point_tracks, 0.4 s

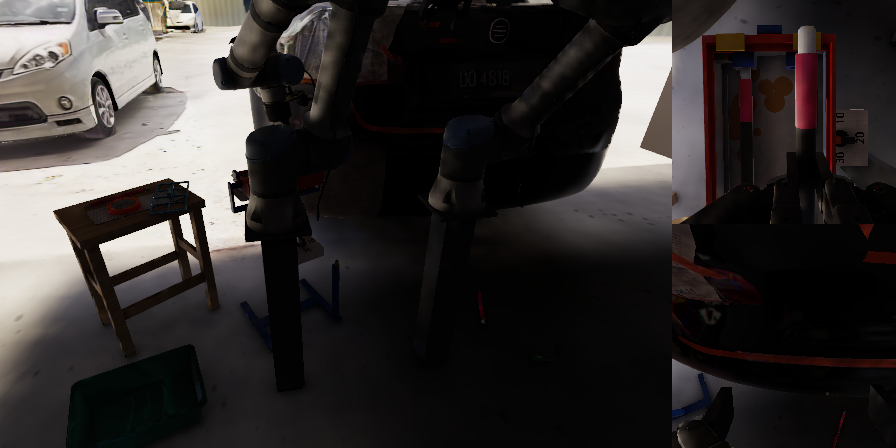R 321 -611 1218, -9 52 85, 98 -10 17, 88. L -150 -228 1237, 17 81 56, 56 39 -73, 13. Camera 1096, 0 -87 -49
0: (451.1, -9.8, 1.116)
1: (422.0, 30.1, 1.209)
2: (454.0, 29.4, 1.227)
10: (279.6, 116.2, 1.169)
11: (291.6, 153.8, 1.224)
12: (286.7, 151.1, 1.249)

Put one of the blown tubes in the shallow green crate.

10: (261.6, 107.5, 1.183)
11: (272.0, 144.4, 1.247)
12: (268.5, 142.9, 1.260)
